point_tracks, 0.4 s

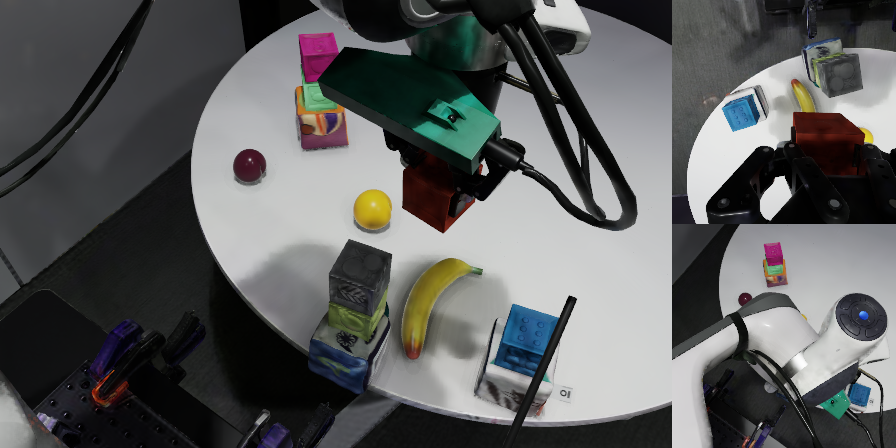R 96 -31 619, 0 64 77, -76 -50 42, 45. Camera 754, 0 -64 -77
0: (453.3, 92.4, 0.527)
1: (464.4, 208.5, 0.605)
2: (408.2, 176.1, 0.632)

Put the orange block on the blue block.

0: (529.0, 123.8, 0.521)
1: (511.6, 225.2, 0.608)
2: (487.7, 214.3, 0.617)
